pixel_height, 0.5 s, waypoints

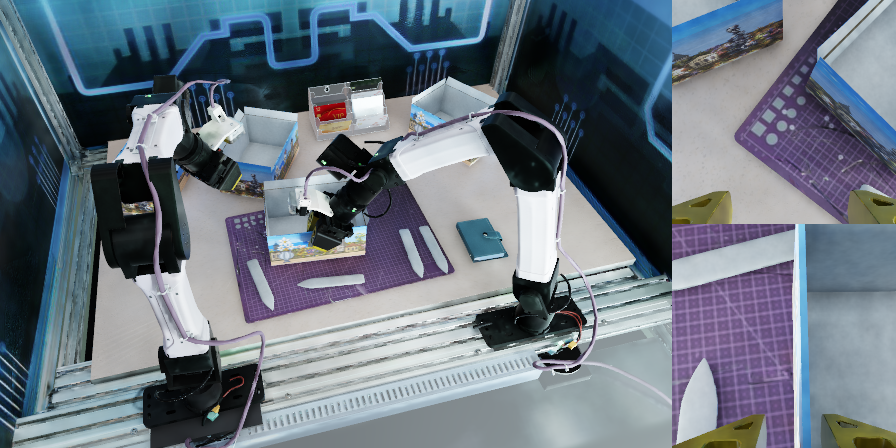R -50 784 692, -60 79 -10, -16 0 99, 22. L -227 677 765, 29 87 41, 81 1 -59, 47. Camera 856, 0 73 68, 100 1 0

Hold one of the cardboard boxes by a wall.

R314239074500501499478 L222176179500500500499
